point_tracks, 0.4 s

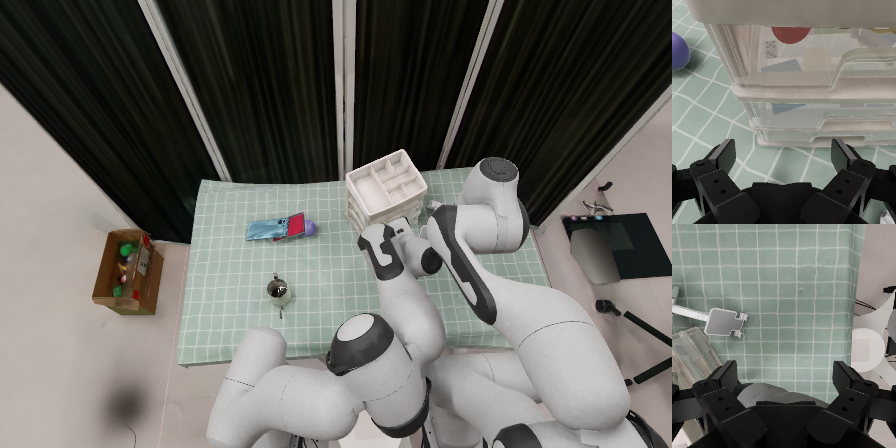R 309 52 1022, 2 47 88, 3 88 -47, 85. L 147 49 1289, -28 -13 95, 89 -40 21, 85. Camera 1233, -2 -49 -87
0: (467.8, 221.9, 0.916)
1: (451.7, 226.1, 1.047)
2: (458.6, 262.6, 0.997)
10: (396.7, 245.5, 1.175)
11: (394.8, 232.5, 1.300)
12: (367.0, 245.6, 1.278)

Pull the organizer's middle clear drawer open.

10: (396.0, 243.7, 1.180)
11: (394.3, 231.0, 1.305)
12: (366.5, 244.0, 1.283)
